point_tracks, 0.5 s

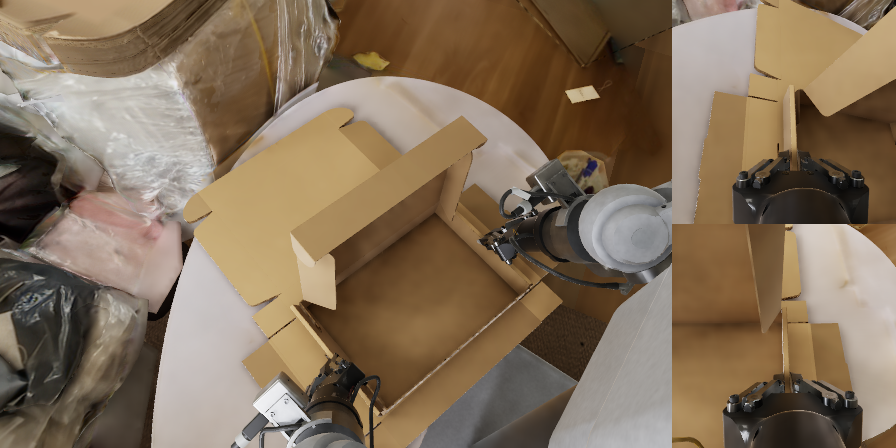R 235 26 890, -28 8 96, 78 -56 28, 7. L -3 193 793, 2 -17 99, 70 -70 -13, 10. Camera 850, 0 -48 -88
0: (529.0, 235.4, 0.775)
1: (476.9, 245.0, 0.886)
2: (488.8, 235.4, 0.894)
10: (331.7, 399.7, 0.675)
11: (341.1, 352.2, 0.791)
12: (326.5, 366.2, 0.795)

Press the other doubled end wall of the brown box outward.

0: (527.7, 236.9, 0.773)
1: (476.5, 245.9, 0.884)
2: (485.2, 238.8, 0.890)
10: (300.4, 432.0, 0.693)
11: (331.3, 360.4, 0.787)
12: (322.9, 371.1, 0.801)
